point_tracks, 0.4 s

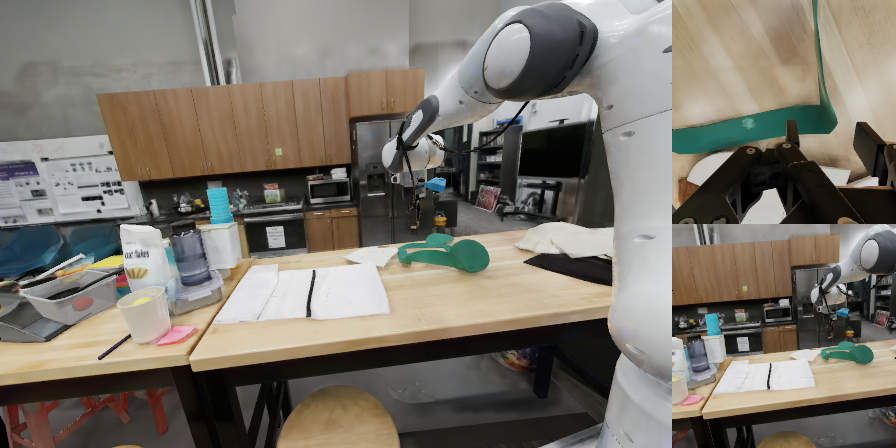R 285 21 864, 13 95 27, -41 30 -86, 46. Camera 411, -9 -96 -25
0: (413.8, 197.0, 0.832)
1: (416.4, 227.0, 0.893)
2: (414.1, 233.0, 0.836)

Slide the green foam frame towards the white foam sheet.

0: (423.8, 197.4, 0.820)
1: (424.3, 228.4, 0.880)
2: (423.5, 233.9, 0.821)
